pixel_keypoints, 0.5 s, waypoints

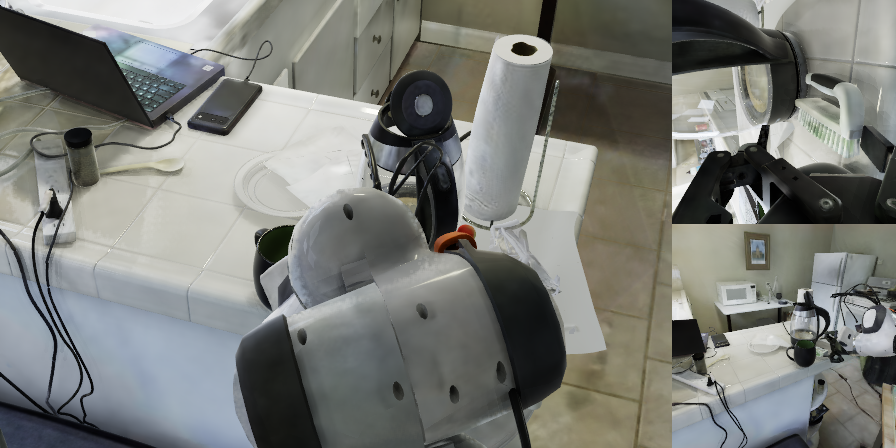R 32 86 1310, 28 -16 95, -17 96 21, 81. Camera 967, 0 -77 -64

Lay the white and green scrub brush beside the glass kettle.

R488584416523490422509613425
